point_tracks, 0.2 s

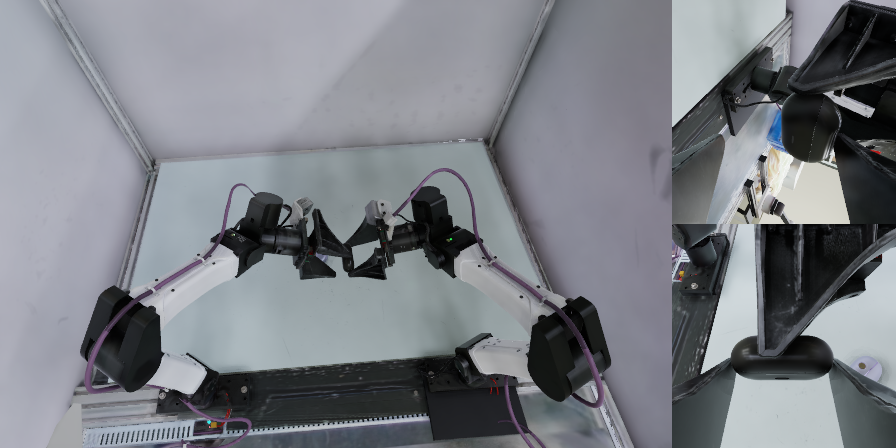R 32 72 826, -97 20 11, -11 -82 57, 68. L 3 81 836, 92 13 38, 38 -57 -73, 80. Camera 956, -2 -56 -83
0: (406.4, 246.3, 0.813)
1: (353.8, 275.8, 0.801)
2: (348.3, 240.2, 0.851)
10: (284.1, 255.9, 0.790)
11: (346.8, 249.1, 0.799)
12: (329.0, 272.3, 0.872)

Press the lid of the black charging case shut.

0: (406.4, 246.4, 0.813)
1: (352.5, 267.1, 0.813)
2: (349.6, 248.2, 0.839)
10: (285.4, 257.0, 0.803)
11: (346.1, 244.5, 0.790)
12: (337.0, 268.4, 0.869)
